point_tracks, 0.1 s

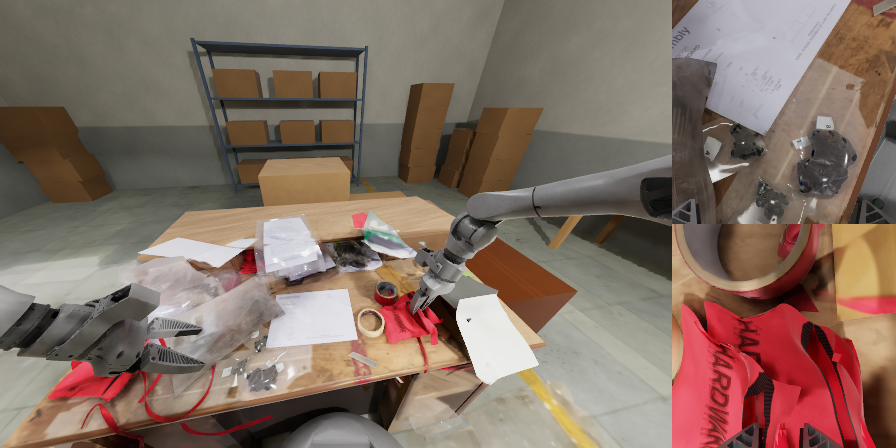R 277 293 668, -22 83 51, 92 0 39, 19. L -323 285 448, 44 57 70, 57 43 -70, 83. Base. Camera 679, 0 -85 -52
0: (432.5, 285.5, 0.607)
1: (411.9, 309.8, 0.661)
2: (420.3, 307.9, 0.676)
10: (136.3, 339.4, 0.364)
11: (197.7, 368.5, 0.411)
12: (195.1, 329.2, 0.484)
base: (0.000, 0.000, 0.000)

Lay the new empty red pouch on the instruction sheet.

0: (432.5, 285.2, 0.606)
1: (412.5, 309.5, 0.661)
2: (419.8, 307.8, 0.674)
10: (136.2, 339.4, 0.364)
11: (197.7, 368.7, 0.411)
12: (195.0, 329.0, 0.484)
